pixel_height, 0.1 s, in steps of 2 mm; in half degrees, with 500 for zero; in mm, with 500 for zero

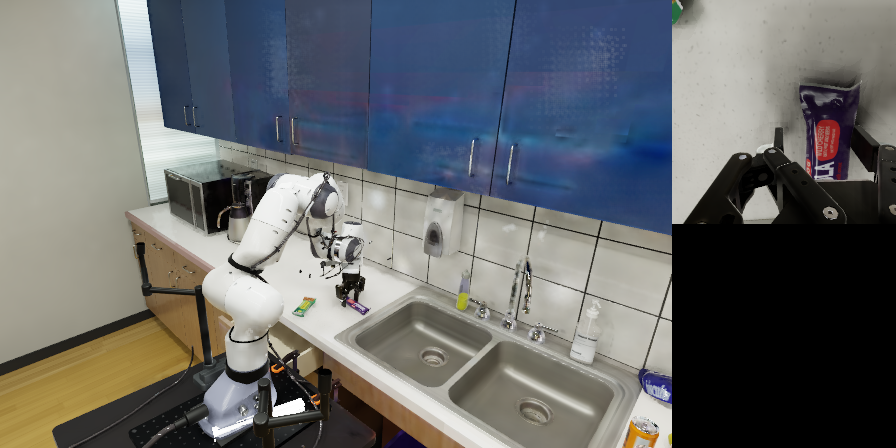R 57 879 1453, -2 100 -2, 77 3 64, 62. Camera 1081, 0 35 94, 100 0 0

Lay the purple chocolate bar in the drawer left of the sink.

R350302101502499498459
